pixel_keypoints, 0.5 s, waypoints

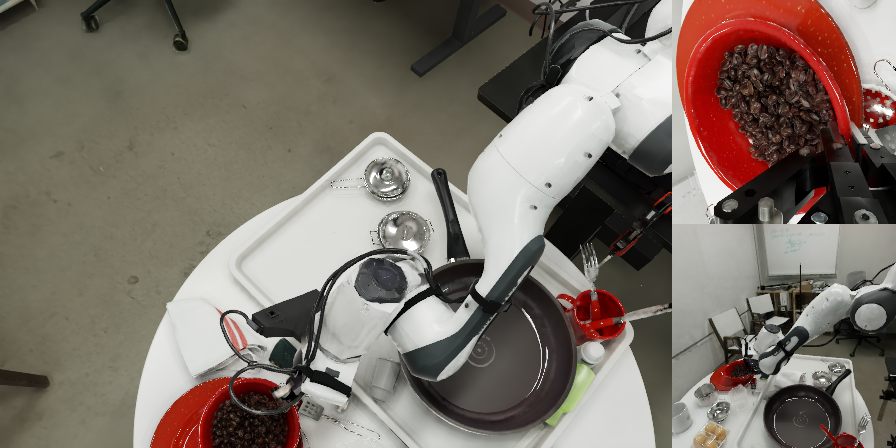R -81 297 924, -43 66 62, 70 -19 69, 8. Camera 1025, 0 -45 -89

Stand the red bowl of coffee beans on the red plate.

R479721491443779493452772488
